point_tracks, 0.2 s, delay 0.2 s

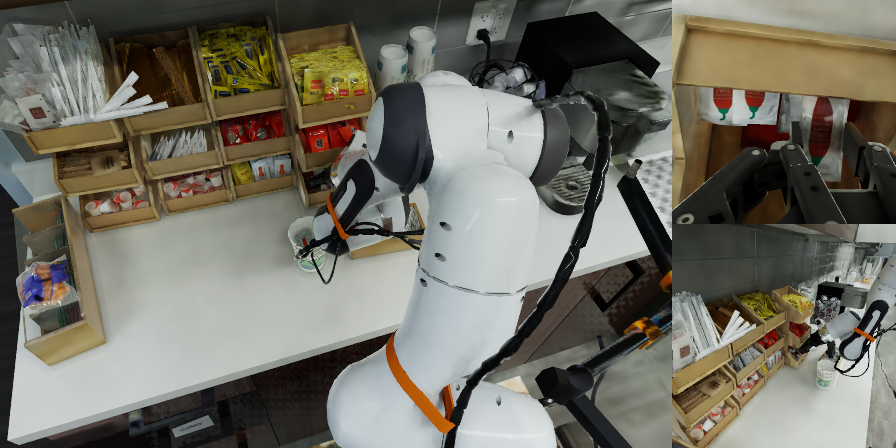R -24 -116 1136, -31 -6 95, -90 33 -28, 34. Camera 904, 1 -61 -79
0: (342.0, 174.3, 1.022)
1: (336.2, 173.2, 1.143)
2: (316.0, 179.9, 1.128)

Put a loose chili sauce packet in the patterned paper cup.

0: (341.3, 168.9, 1.006)
1: (335.6, 167.6, 1.127)
2: (315.3, 174.6, 1.113)
